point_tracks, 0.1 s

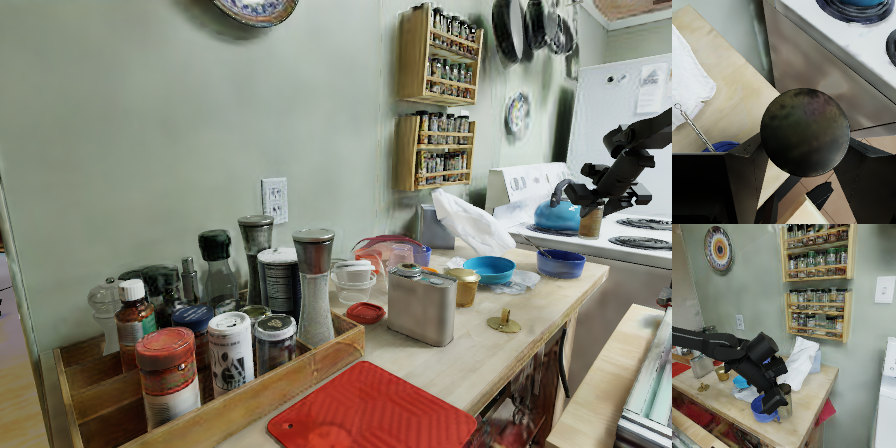R 687 -27 908, 2 68 74, 100 0 -2, 41. Camera 316, -1 -98 -21
0: (618.6, 179.6, 0.820)
1: (580.3, 214.2, 0.909)
2: (603.6, 214.1, 0.907)

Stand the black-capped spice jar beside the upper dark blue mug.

0: (617.5, 185.5, 0.823)
1: (587.3, 219.4, 0.911)
2: (594.9, 219.4, 0.911)
